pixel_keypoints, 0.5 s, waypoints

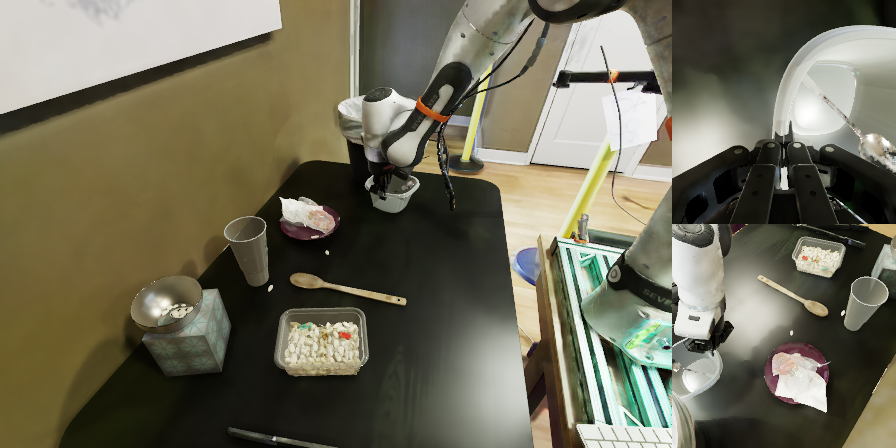R 149 -89 1034, 15 64 75, 50 -71 50, 4. Camera 641, -4 -80 -60

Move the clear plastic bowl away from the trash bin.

R547410477548457480550453476
